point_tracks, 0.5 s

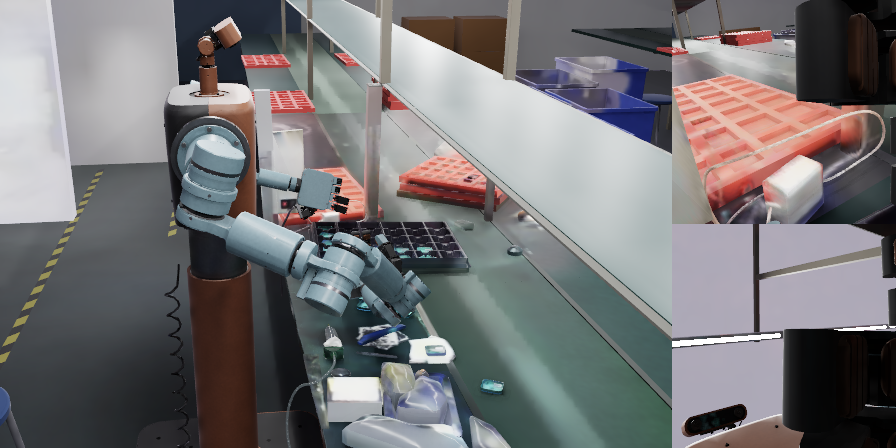R 81 30 1812, -1 -99 -14, 58 11 -81, 58, tips -73 -68 112, -85 -134 118, -64 -151 116, -14 -82 62, 5 -92 54. L -33 -54 2313, -12 8 99, 98 -15 14, 57, tips -73 72 109, -83 140 115, -59 151 113, -12 83 61, 8 92 54. Camera 853, 0 -94 -34
0: (370.3, 286.9, 1.828)
1: (360.4, 234.9, 1.843)
2: (380.5, 238.9, 1.781)
3: (-0.073, -0.068, 0.112)
4: (-0.085, -0.134, 0.118)
5: (-0.064, -0.151, 0.116)
6: (-0.014, -0.082, 0.062)
7: (0.005, -0.092, 0.054)
10: (329.7, 201.5, 2.194)
11: (337.7, 204.1, 2.318)
12: (312.5, 208.0, 2.308)
13: (-0.073, 0.072, 0.109)
14: (-0.083, 0.140, 0.115)
15: (-0.059, 0.151, 0.113)
16: (-0.012, 0.083, 0.061)
17: (0.008, 0.092, 0.054)

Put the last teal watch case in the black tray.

0: (370.4, 286.8, 1.828)
1: (360.1, 234.9, 1.844)
2: (380.9, 238.9, 1.779)
3: (-0.073, -0.069, 0.112)
5: (-0.064, -0.150, 0.116)
6: (-0.014, -0.081, 0.062)
10: (329.9, 205.5, 2.172)
11: (338.5, 208.0, 2.296)
12: (312.0, 211.9, 2.285)
13: (-0.072, 0.073, 0.109)
